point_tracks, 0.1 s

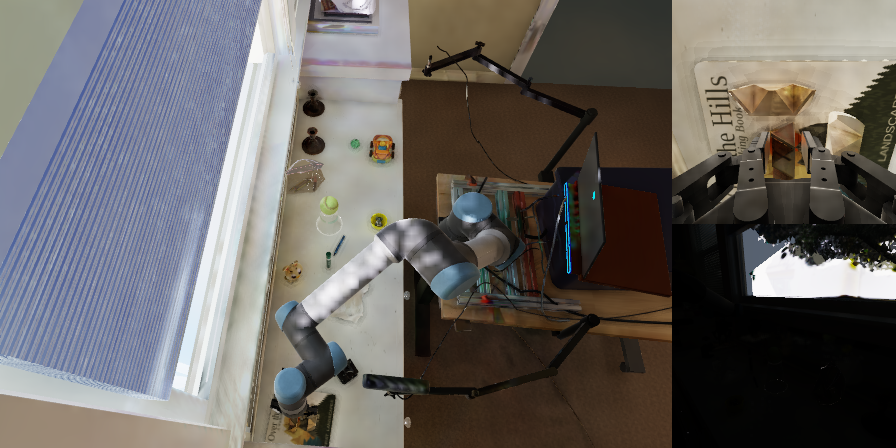R -118 553 1254, -2 60 80, 99 13 -7, 30. Camera 1404, 0 -46 -89
0: (293.3, 402.9, 1.158)
1: (287.2, 412.4, 1.256)
2: (304.0, 415.2, 1.252)

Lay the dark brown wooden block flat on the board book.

0: (292.9, 403.1, 1.155)
1: (286.7, 412.5, 1.253)
2: (303.7, 415.4, 1.250)
